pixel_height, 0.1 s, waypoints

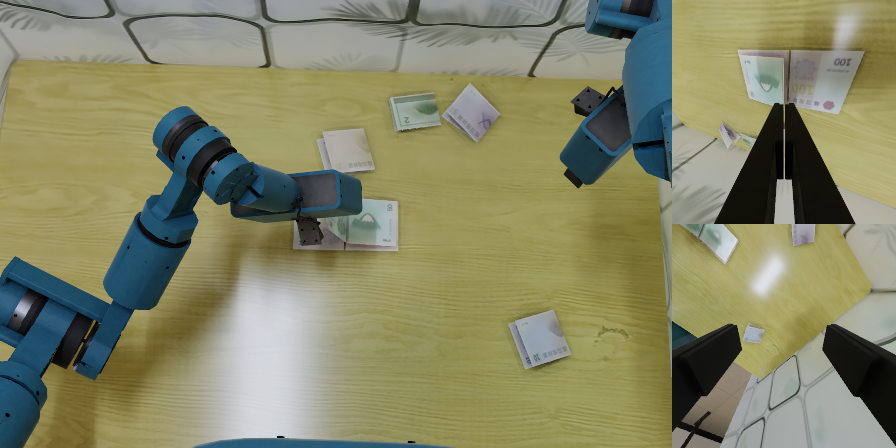R 297 942 361, -1 100 -1, 74 2 67, 68. L -9 1146 365, 34 92 19, -94 35 2, 1. Camera 1229, 0 96 28, 100 0 0

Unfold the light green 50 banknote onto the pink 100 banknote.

R598155287500501500501 L329207082500501500523
